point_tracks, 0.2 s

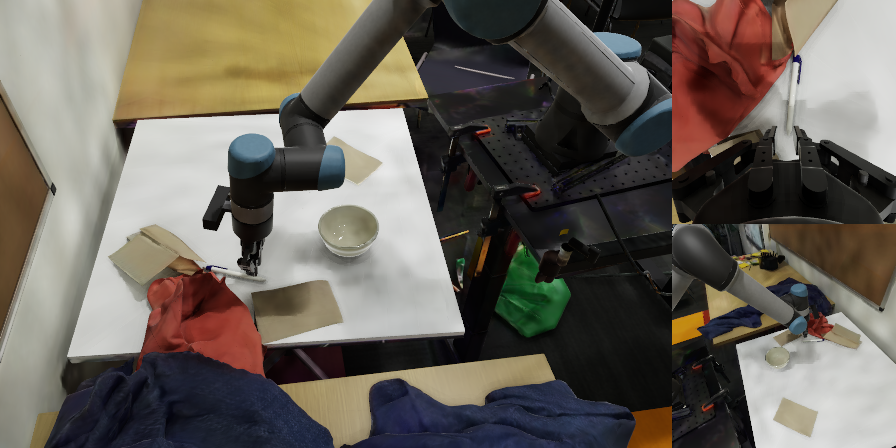R -165 79 1098, -9 68 73, 16 -71 68, 22. Camera 912, 0 -69 -72
0: (252.6, 222.7, 1.010)
1: (251.0, 271.4, 1.083)
2: (256.5, 255.5, 1.112)

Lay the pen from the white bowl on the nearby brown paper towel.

0: (251.0, 222.9, 1.017)
1: (249.1, 271.1, 1.090)
2: (255.4, 255.3, 1.119)
